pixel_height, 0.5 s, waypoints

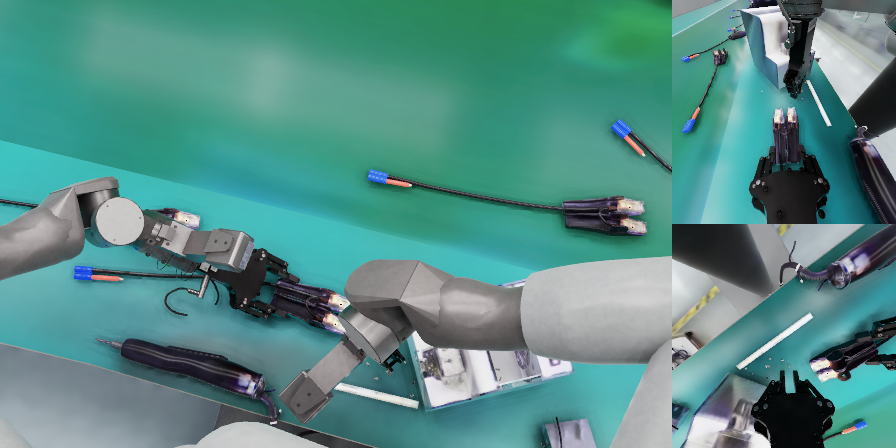R 51 1031 143, 0 100 -1, -65 1 76, 14. L -75 1044 219, 79 54 -28, -33 0 -94, 45. Camera 1061, 0 95 30, 100 0 0

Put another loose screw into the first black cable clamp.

R371349007500500500501 L283295017500500500483
